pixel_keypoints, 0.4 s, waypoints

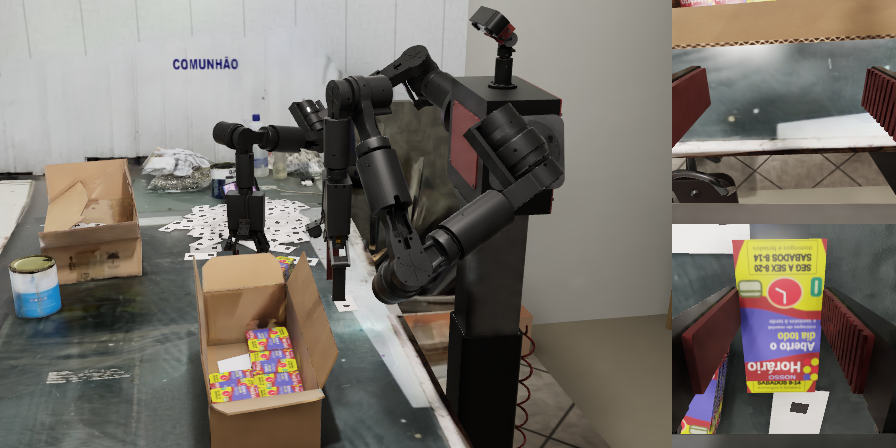R -232 126 2053, -1 94 33, -100 -4 8, 49. L -1 122 1438, -1 94 33, -12 -33 94, 86. Camera 862, 0 -94 -34

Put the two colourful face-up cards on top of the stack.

R425484504435550501414546505 L500507500
